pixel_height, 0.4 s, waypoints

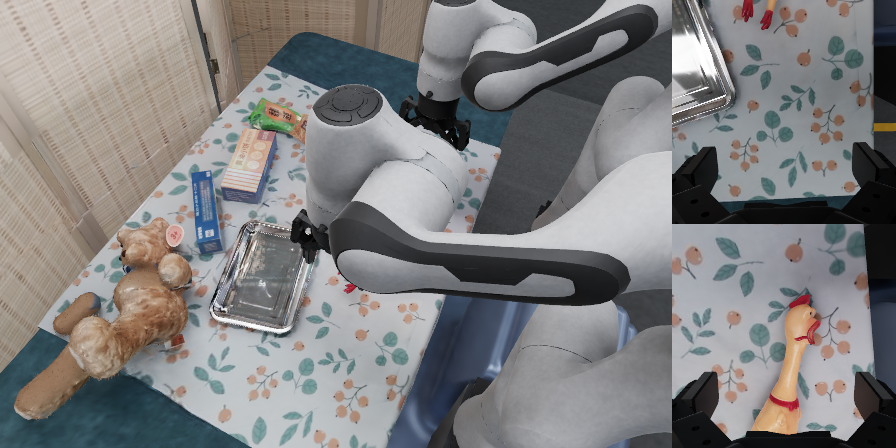R 202 756 732, 2 100 -2, 82 -3 -57, 85. L 11 669 390, -2 100 0, 87 1 -49, 85. Camera 981, 1 81 58, 100 -1 0

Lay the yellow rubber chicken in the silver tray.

R388217136502516502500
